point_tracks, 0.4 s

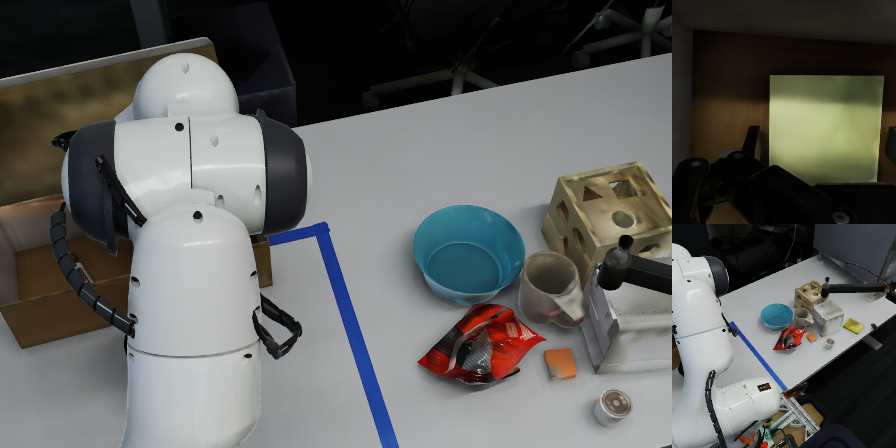R -216 63 1374, 7 77 63, -94 27 -22, 89. Camera 1129, 0 -62 -79
0: (191.6, 205.1, 1.297)
1: (236.7, 253.1, 1.386)
2: (172.1, 271.7, 1.361)

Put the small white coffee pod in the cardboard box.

0: (191.8, 203.7, 1.295)
1: (237.4, 251.6, 1.383)
2: (172.8, 270.6, 1.359)
